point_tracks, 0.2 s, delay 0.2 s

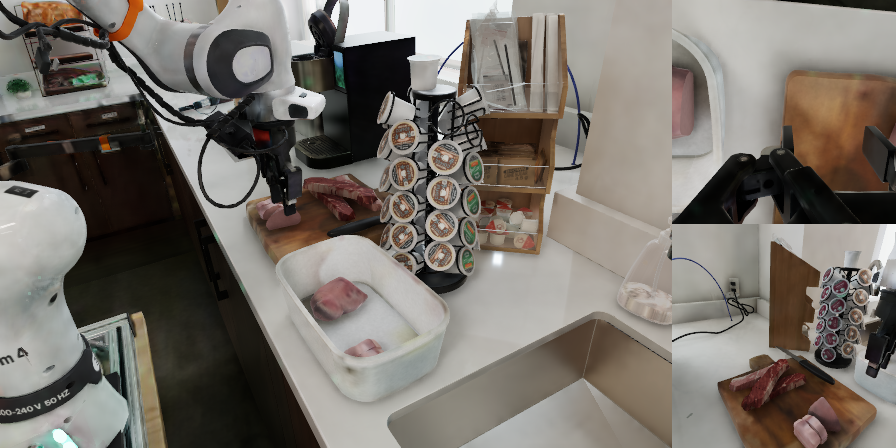R -96 -36 818, 5 85 53, -51 -43 75, 54. Camera 512, -8 -86 -50
0: (275.3, 142.3, 0.755)
1: (292.2, 212.5, 0.791)
2: (275.2, 196.3, 0.846)

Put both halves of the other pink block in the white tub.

0: (266.0, 136.5, 0.819)
1: (282.3, 202.2, 0.849)
2: (267.8, 188.8, 0.907)
